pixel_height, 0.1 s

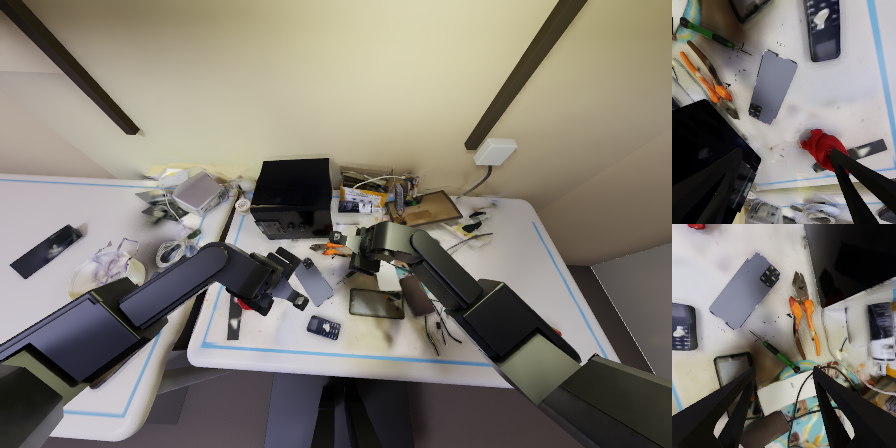R 63 538 208, -27 95 17, 23 -10 97, 65. L -136 527 132, 11 98 18, -51 21 -83, 99. Base. Camera 662, 1 87 50, 100 -1 0

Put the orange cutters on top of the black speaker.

R351251102499492502500 L282281134500500500499 B500500500
